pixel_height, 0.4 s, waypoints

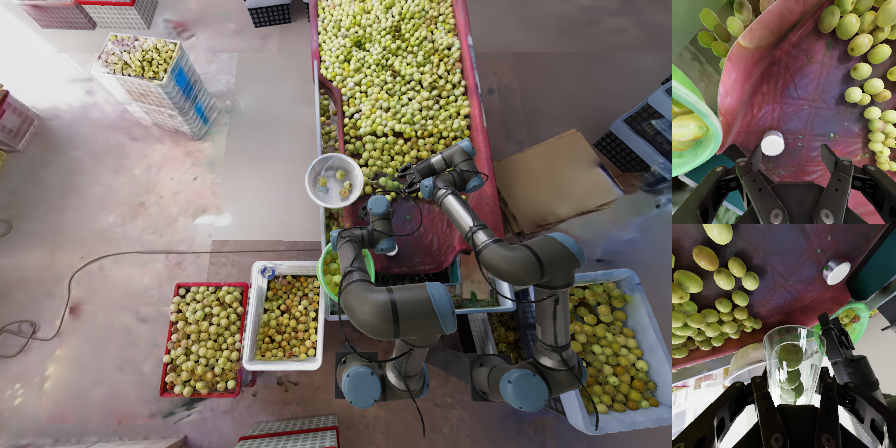R 244 1198 515, -79 54 -29, 15 -29 -94, 62. L 208 1304 364, 20 98 2, 53 -12 84, 88. Camera 1432, 0 96 28, 100 0 0

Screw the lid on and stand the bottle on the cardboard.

R395187234500500500459 L392248042498474521500
